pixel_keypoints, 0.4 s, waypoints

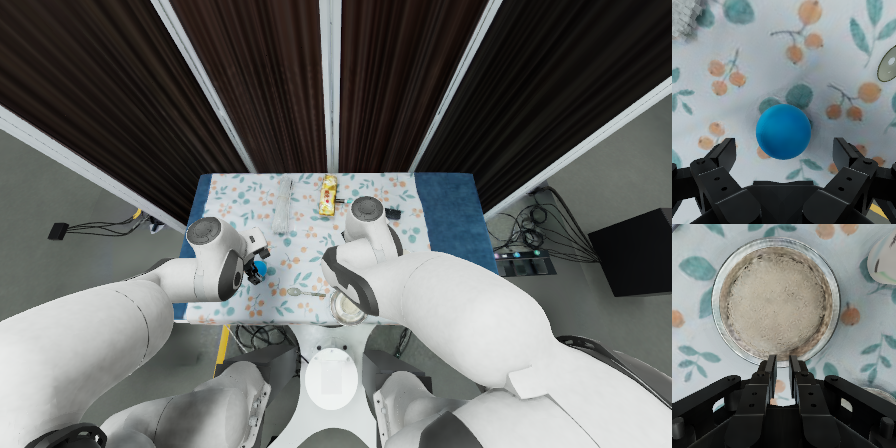R 67 94 822, 0 39 92, 67 68 -29, 13. L -272 139 804, 0 39 92, 51 80 -33, 85. Camera 881, 0 -38 -92

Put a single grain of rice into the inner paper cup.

R523526514514537513524548513 L405548499424581501412545497
